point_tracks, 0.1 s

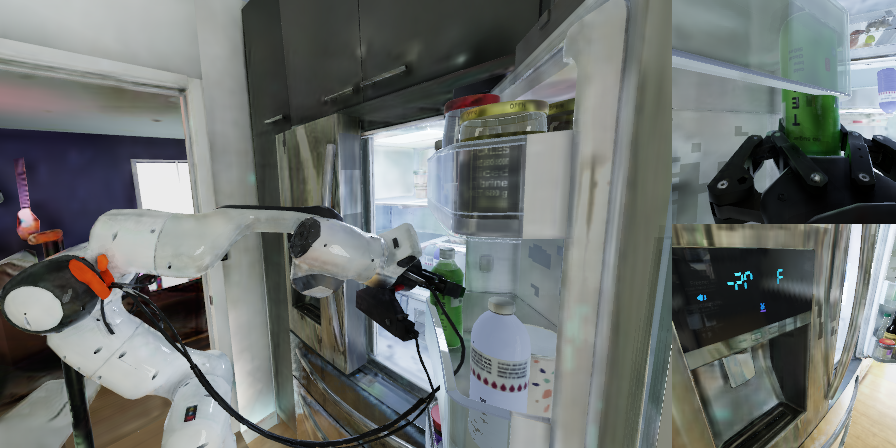R 236 131 583, 85 32 43, -41 -11 90, 58. Camera 661, -4 -99 -15
0: (406.5, 272.7, 0.532)
1: (464.2, 292.9, 0.548)
2: (435.2, 281.2, 0.618)

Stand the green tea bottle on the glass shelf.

0: (407.1, 268.6, 0.530)
1: (457.0, 285.7, 0.563)
2: (442.7, 280.1, 0.598)
